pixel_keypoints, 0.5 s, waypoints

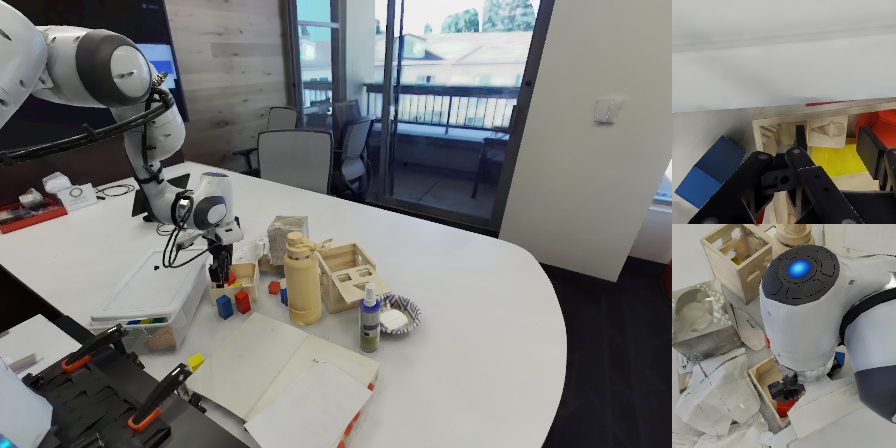R -350 180 1018, -9 91 40, 3 -40 92, 44. Camera 658, -2 -89 -45

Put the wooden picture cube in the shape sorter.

R386542503385600508391585499
